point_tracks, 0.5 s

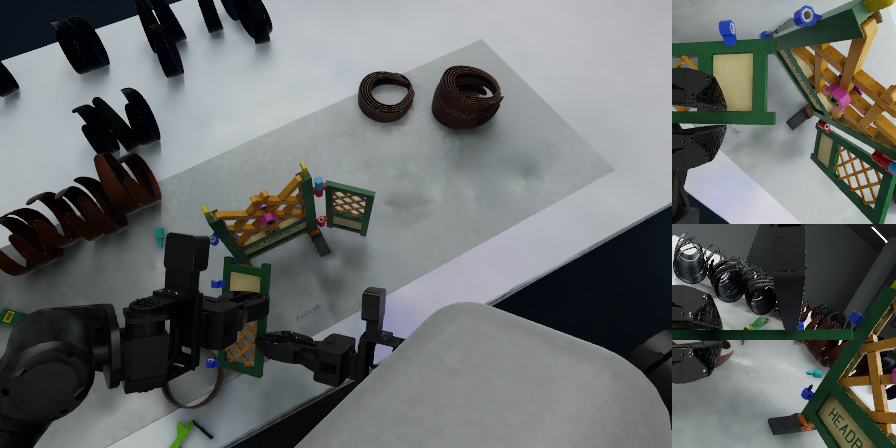R -130 206 714, -93 -12 35, 36 -6 93, 10. L -132 128 694, 35 -6 93, 93 12 -34, 14. Camera 872, 0 -38 -93
0: (325.1, 356.0, 0.673)
1: (258.3, 342.8, 0.700)
2: (267.2, 337.2, 0.728)
10: (215.6, 317.6, 0.582)
11: (268.1, 299.9, 0.688)
12: (251.2, 296.3, 0.700)

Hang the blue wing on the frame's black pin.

0: (325.2, 356.7, 0.673)
1: (259.9, 343.0, 0.705)
2: (265.8, 339.2, 0.724)
10: (215.2, 317.7, 0.582)
11: (270.9, 300.4, 0.686)
12: (248.5, 295.5, 0.701)
